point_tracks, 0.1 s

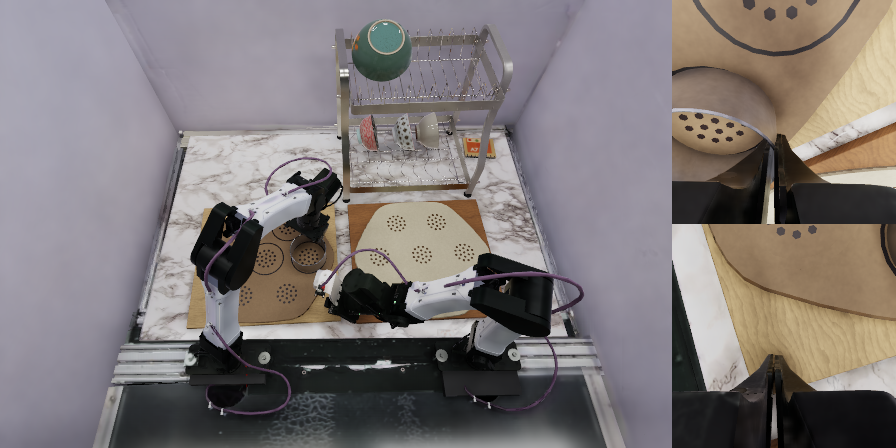R -12 222 958, -75 16 64, 24 -84 48, 0. L -54 39 1041, -12 34 93, 51 -79 35, 5. Camera 972, 0 -50 -87
0: (368.9, 309.6, 0.880)
1: (330.5, 313.7, 0.953)
2: (332.4, 306.3, 0.963)
10: (320.1, 223.3, 0.929)
11: (319.1, 234.2, 1.046)
12: (314.4, 241.3, 1.037)

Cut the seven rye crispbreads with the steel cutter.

0: (373.0, 313.1, 0.891)
1: (337.5, 318.7, 0.970)
2: (339.3, 311.4, 0.979)
10: (318.8, 232.7, 0.945)
11: (317.0, 246.4, 1.058)
12: (312.2, 251.2, 1.050)
